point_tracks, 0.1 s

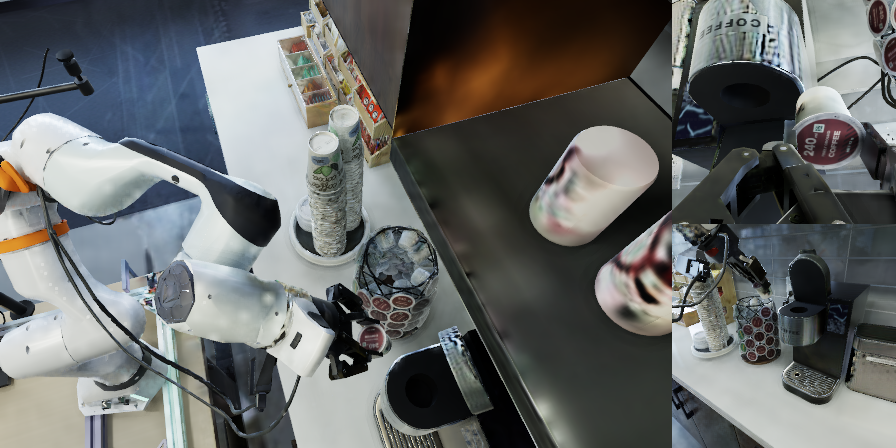R 59 184 680, 69 33 64, -4 -87 49, 47. Camera 1054, -1 -52 -86
0: (319.3, 325.9, 0.602)
1: (374.7, 360.3, 0.663)
2: (371.2, 318.3, 0.696)

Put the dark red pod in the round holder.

0: (359.7, 343.6, 0.580)
1: (400.6, 370.5, 0.657)
2: (400.7, 352.9, 0.670)
